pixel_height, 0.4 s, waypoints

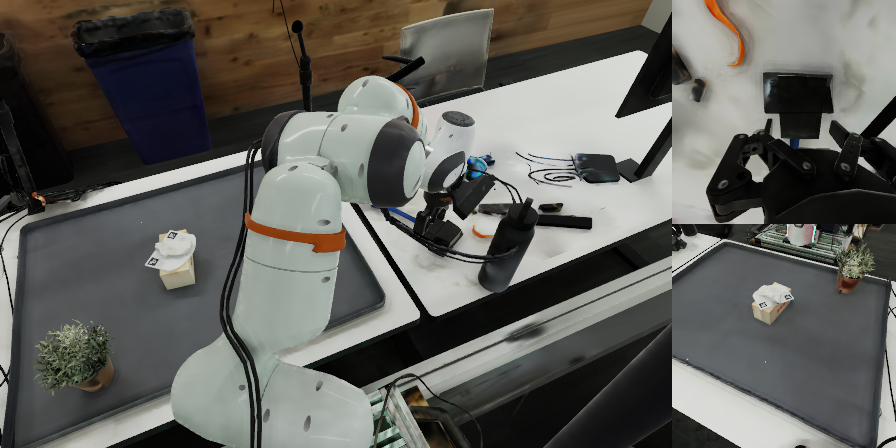R 244 856 759, 0 100 0, -66 0 -75, 87. Camera 880, -1 74 67, 100 1 0

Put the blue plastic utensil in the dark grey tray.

R432228020500500500456
